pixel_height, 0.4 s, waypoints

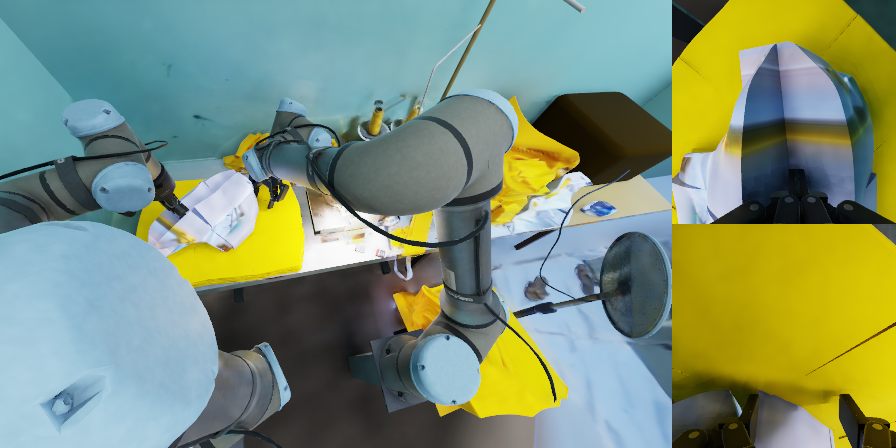R -177 681 464, -31 83 -45, 83 0 -56, 64. L -368 607 353, 0 100 0, -81 0 59, 0. Camera 740, 9 86 50, 99 -10 0

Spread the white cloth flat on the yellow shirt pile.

R264202058501498499499 L183216132500500500500
